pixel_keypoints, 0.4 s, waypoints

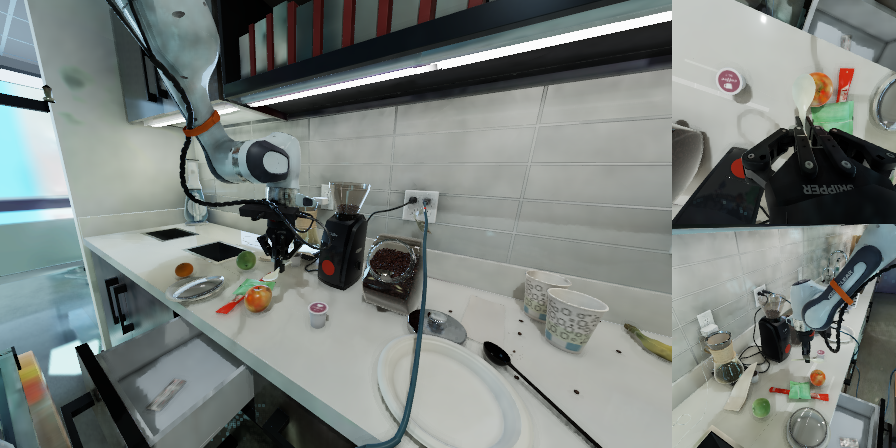R -156 120 590, -7 99 14, -98 -10 19, 11. Camera 355, 4 -98 -21

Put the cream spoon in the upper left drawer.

R406497415406568416398567393
